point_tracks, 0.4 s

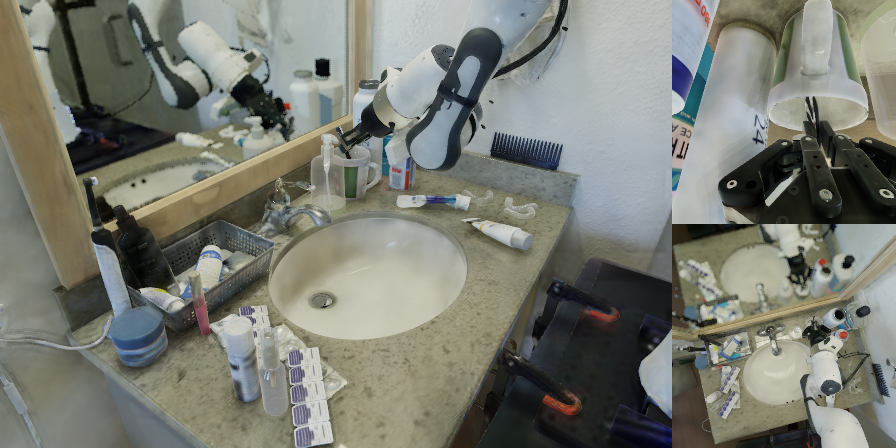R 25 -181 1053, -50 29 81, -69 43 -58, 13. Camera 503, -1 -86 -51
0: (376.3, 121.4, 0.956)
1: (351.4, 143.7, 1.063)
2: (341.8, 148.4, 1.044)

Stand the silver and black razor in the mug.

0: (376.3, 127.4, 0.960)
1: (349.4, 149.2, 1.064)
2: (343.6, 152.1, 1.052)
